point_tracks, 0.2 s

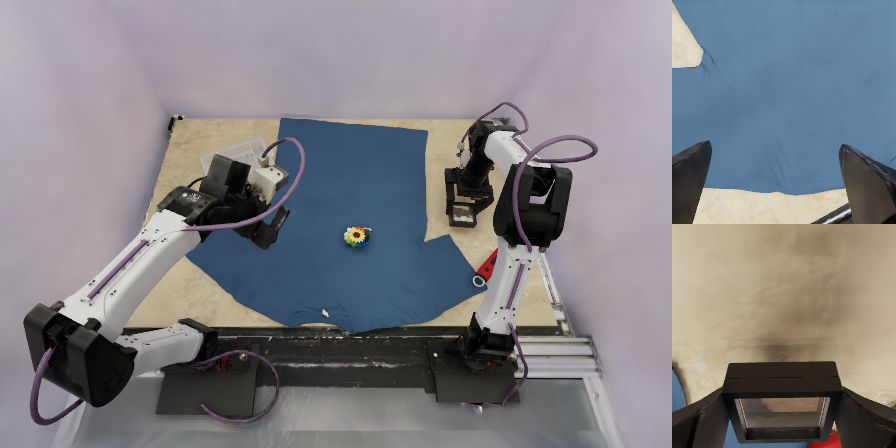R 353 -40 954, 0 50 86, 100 7 -4, 68. L -177 4 781, 29 0 96, 81 53 -24, 89. Camera 855, 0 -48 -88
0: (477.0, 184.0, 0.850)
1: (445.6, 208.7, 0.955)
2: (477.4, 210.9, 0.952)
10: (228.3, 225.9, 0.666)
11: (277.3, 238.5, 0.768)
12: (241.5, 213.3, 0.794)

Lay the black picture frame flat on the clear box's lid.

0: (466.7, 179.2, 0.808)
1: (442.7, 205.0, 0.914)
2: (460.7, 207.5, 0.910)
10: (236.7, 230.6, 0.669)
11: (286.3, 237.3, 0.769)
12: (249.3, 213.1, 0.794)
